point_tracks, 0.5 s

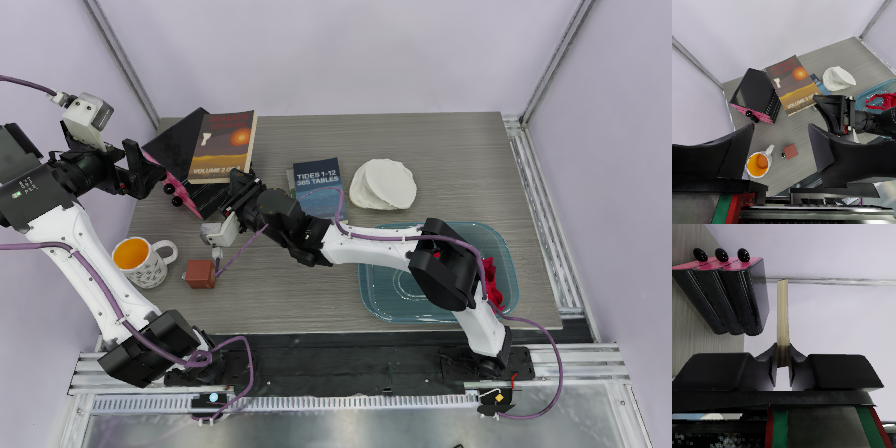R -214 -97 849, -79 -49 38, -6 -54 -84, 16. L -349 -113 716, 39 -55 73, 91 34 -23, 85. Camera 951, -1 -51 -86
0: (276.1, 204.6, 0.804)
1: (236.7, 183.1, 0.864)
2: (232.0, 172.3, 0.834)
10: (81.7, 194.5, 0.628)
11: (163.6, 169.9, 0.704)
12: (116.3, 151.7, 0.728)

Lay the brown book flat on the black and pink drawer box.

0: (267.2, 172.6, 0.853)
1: (220.6, 158.6, 0.890)
2: (218.1, 152.5, 0.872)
10: (81.6, 194.4, 0.628)
11: (163.9, 170.1, 0.704)
12: (116.1, 151.6, 0.729)
